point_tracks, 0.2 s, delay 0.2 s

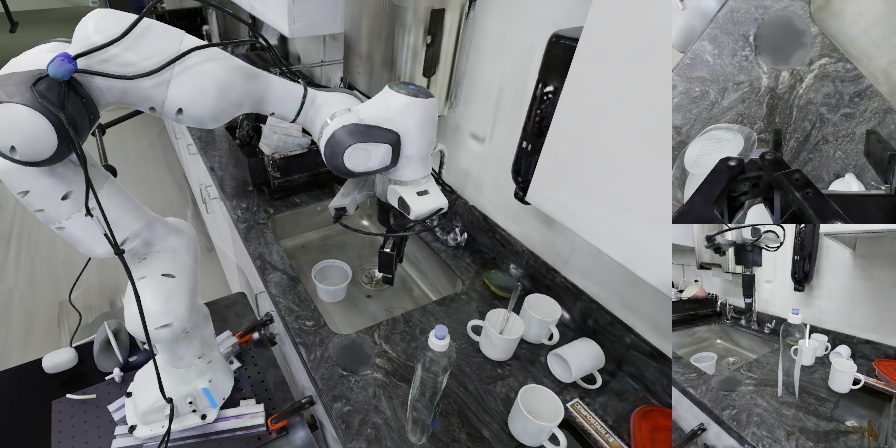R 108 85 817, 0 82 57, 36 -53 77, 58. Camera 949, 1 -79 -61
0: (397.9, 216.3, 0.749)
1: (387.3, 282.0, 0.787)
2: (397.9, 256.8, 0.847)

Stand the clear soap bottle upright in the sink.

0: (418.6, 222.7, 0.681)
1: (403.0, 293.9, 0.719)
2: (416.4, 266.7, 0.778)
